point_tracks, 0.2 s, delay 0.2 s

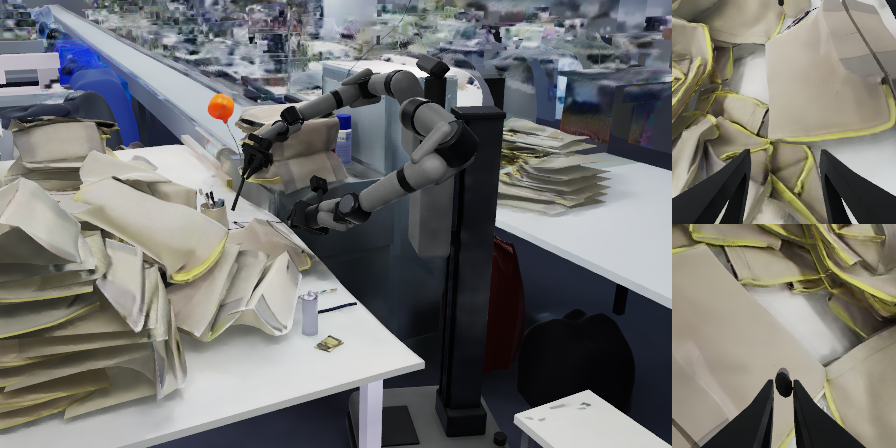R -281 -151 2085, -41 84 -35, -91 -39 12, 12. L -108 -3 1768, -58 16 80, 80 28 52, 44. Camera 812, 0 -94 -34
0: (262.9, 144.6, 2.127)
1: (250.3, 177.4, 2.083)
2: (241.0, 173.5, 2.087)
10: (320.4, 215.2, 1.672)
11: (305.1, 226.1, 1.785)
12: (284.8, 219.4, 1.751)

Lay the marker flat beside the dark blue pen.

0: (268.2, 148.7, 2.123)
1: (253.7, 179.2, 2.068)
2: (246.4, 176.2, 2.073)
10: (315.1, 207.9, 1.691)
11: (301.2, 220.0, 1.804)
12: (281.2, 211.8, 1.774)
